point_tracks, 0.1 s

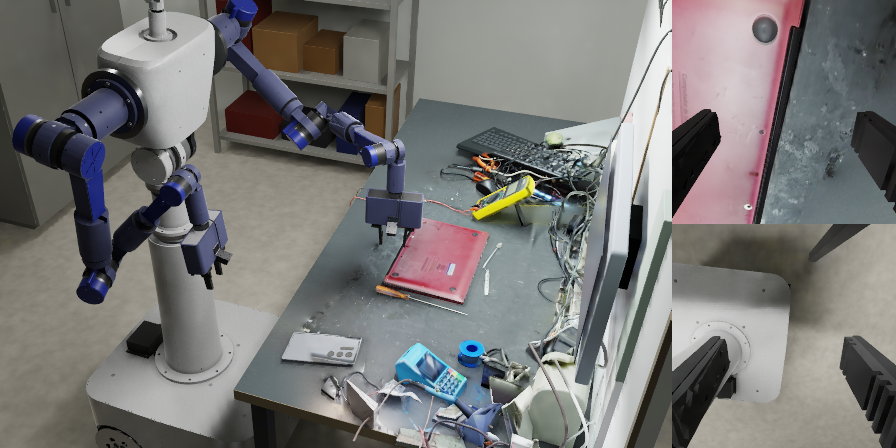R -296 130 1773, 11 84 54, -25 55 -80, 51. L 155 46 2001, 0 82 57, -98 -11 16, 57. Base. Head 0 36. Camera 1272, 0 -83 -56
0: (204.0, 236.6, 1.708)
1: (219.5, 268.7, 1.801)
2: (208.3, 286.4, 1.745)
10: (394.5, 204.1, 1.933)
11: (378.7, 239.3, 2.007)
12: (406.7, 242.4, 1.994)
base: (0.000, 0.000, 0.000)
head: (0.000, 0.624)

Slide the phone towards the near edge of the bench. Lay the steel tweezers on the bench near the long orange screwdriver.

0: (204.0, 236.6, 1.708)
1: (219.5, 268.8, 1.801)
2: (208.3, 286.3, 1.745)
10: (394.5, 204.0, 1.933)
11: (379.0, 239.3, 2.007)
12: (406.5, 242.3, 1.995)
base: (0.010, 0.001, 0.000)
